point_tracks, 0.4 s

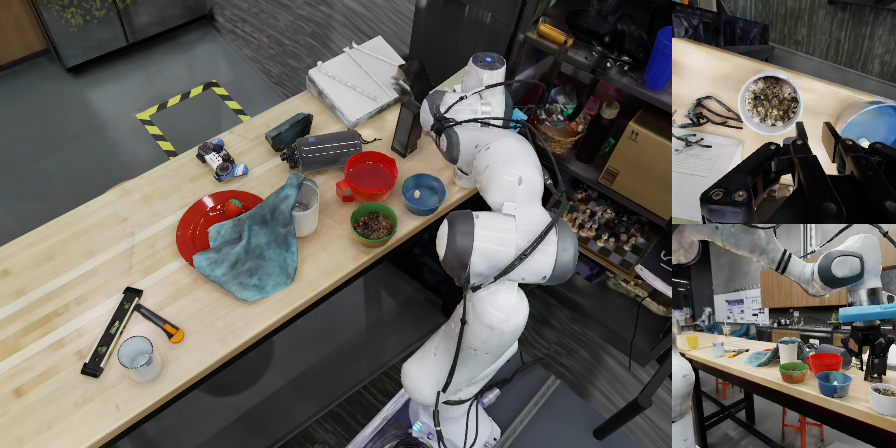R 324 -164 1492, 3 51 86, -61 69 -39, 22. Camera 1246, 0 -57 -82
0: (470.5, 129.3, 1.389)
1: (466.8, 154.6, 1.501)
2: (458.2, 165.2, 1.484)

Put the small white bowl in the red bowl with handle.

0: (472.9, 128.9, 1.392)
1: (470.2, 154.4, 1.503)
2: (461.7, 165.1, 1.486)
